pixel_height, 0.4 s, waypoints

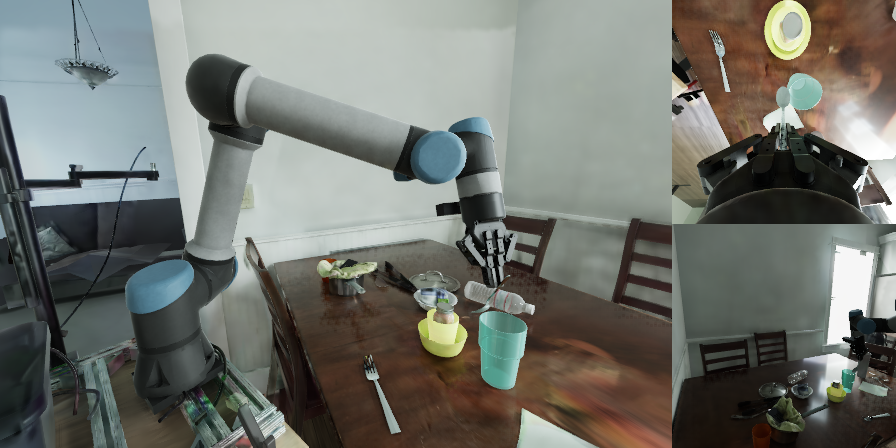R 290 218 484, 8 96 -28, 95 1 30, 9. Camera 475, -1 21 98, 100 4 0

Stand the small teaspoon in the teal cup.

R510254289470500490492
